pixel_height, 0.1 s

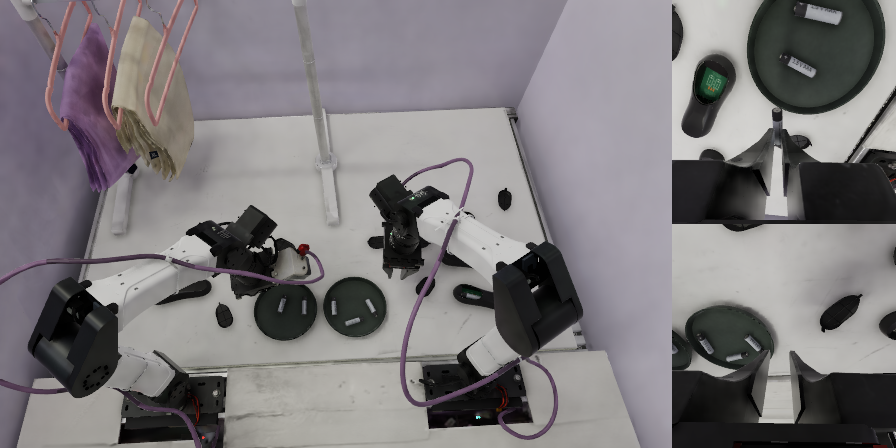R 121 883 393, -3 99 13, 100 4 -7, 21. L -185 894 358, 24 97 8, 21 3 -98, 9. Camera 967, -1 86 50, 100 1 0

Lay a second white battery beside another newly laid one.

R375295060506447498501 L220274077494505514491
